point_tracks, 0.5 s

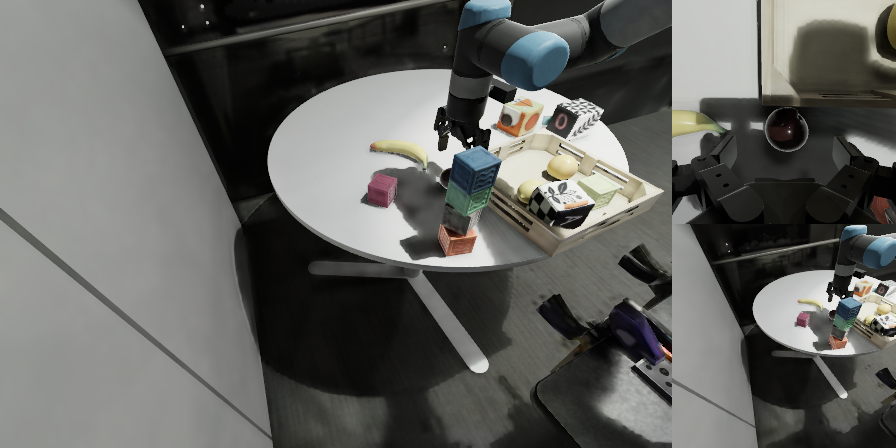R 275 -154 742, 9 69 71, 42 62 -66, 85. Camera 533, -9 -69 -71
0: (465.4, 107.7, 0.656)
1: (440.8, 146.7, 0.777)
2: (470.9, 168.9, 0.707)

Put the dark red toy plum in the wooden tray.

0: (462.8, 120.9, 0.675)
1: (439.2, 157.0, 0.795)
2: (468.4, 179.6, 0.726)
